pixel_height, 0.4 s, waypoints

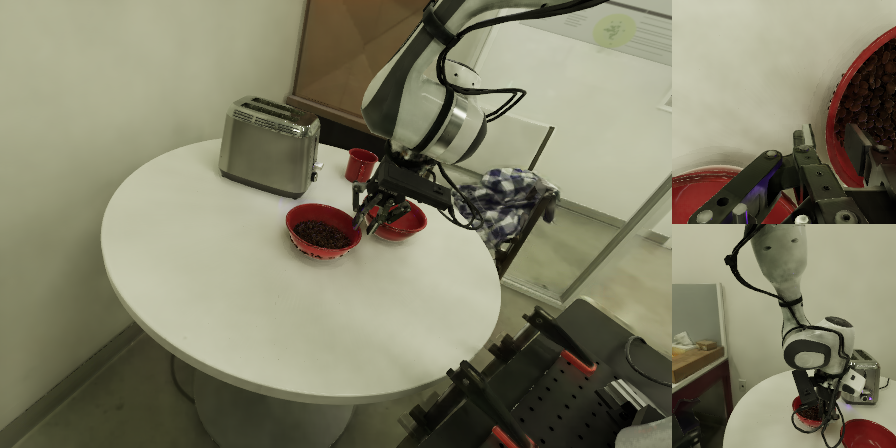R 153 387 580, -19 98 0, -98 -19 -3, 28. Camera 455, 13 56 82, 97 -23 0

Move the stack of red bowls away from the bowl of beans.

R383202115499500504499
